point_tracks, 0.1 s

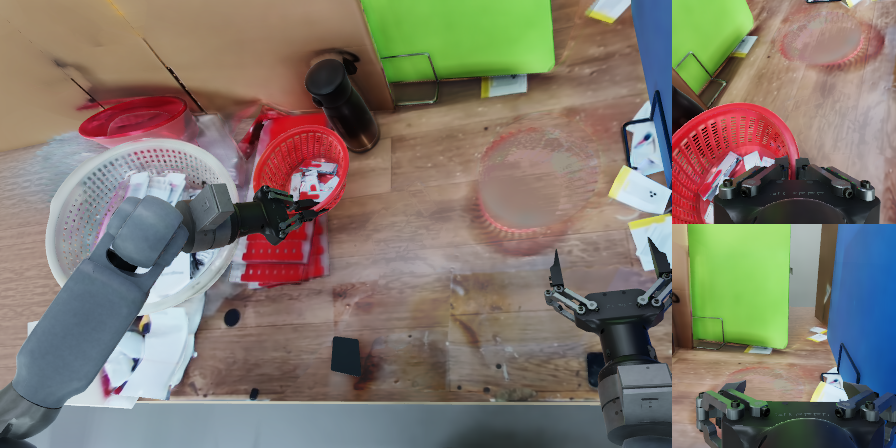R 333 25 702, 11 -76 64, 93 -16 -34, 103. L -21 -26 925, 78 -12 61, 34 91 -25, 7. Camera 859, -37 -40 -84
0: (621.3, 327.1, 0.625)
1: (548.7, 250.6, 0.724)
2: (655.2, 236.3, 0.681)
10: (260.7, 216.5, 0.851)
11: (325.8, 215.6, 0.921)
12: (320.3, 200.9, 0.928)

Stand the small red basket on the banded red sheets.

10: (250.6, 205.2, 0.871)
11: (313.0, 201.2, 0.945)
12: (308.5, 191.0, 0.950)
